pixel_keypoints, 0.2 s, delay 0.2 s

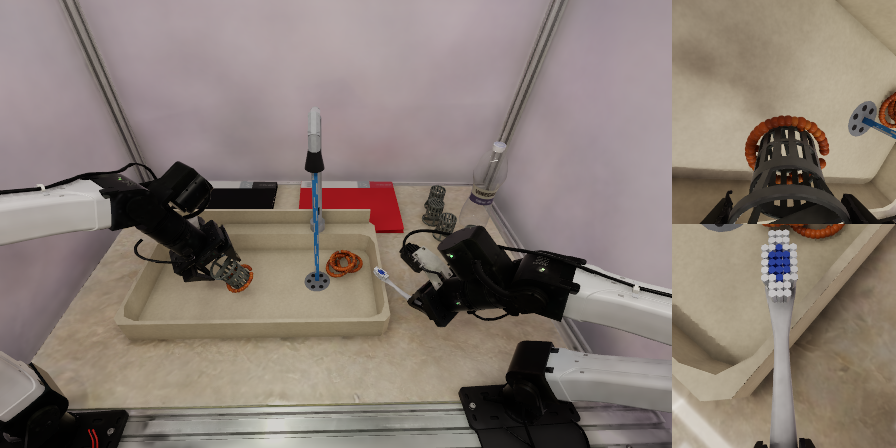R 158 150 637, -47 28 84, 73 -42 55, 12. L -231 87 664, 35 53 77, 80 -60 5, 57. Camera 638, 2 -75 -66

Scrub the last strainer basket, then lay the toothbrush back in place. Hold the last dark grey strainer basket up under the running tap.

R604597474548609466554602460 L379511500433524493423544509
